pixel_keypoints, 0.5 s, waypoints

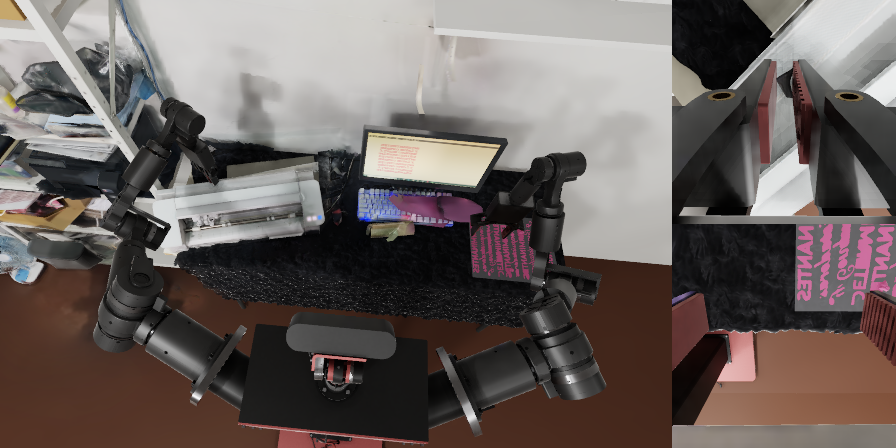R 471 33 1277, -3 45 89, 100 9 -2, 86. L -415 -149 1383, 3 41 91, 82 52 -25, 9. Camera 1352, 2 -46 -89

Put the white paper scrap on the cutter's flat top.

L368407505381438506377434504
